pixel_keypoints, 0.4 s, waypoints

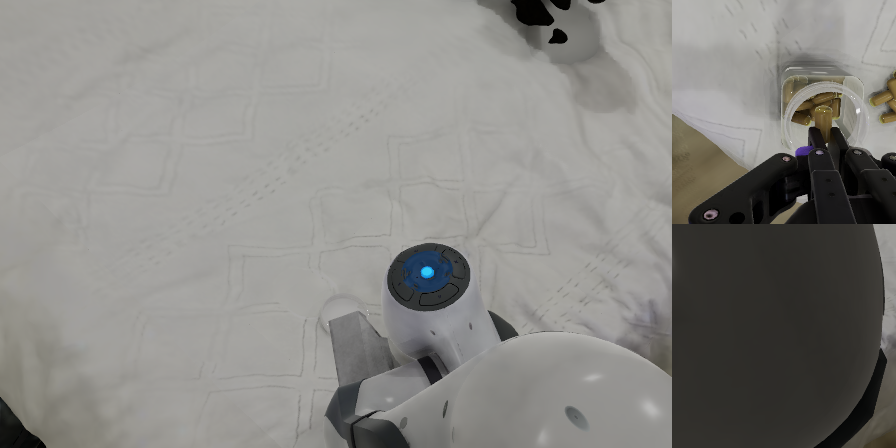R 123 213 960, 14 50 85, -15 -84 52, 9. Camera 1011, 0 -61 -79

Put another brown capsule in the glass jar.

R597725526602787526599764521
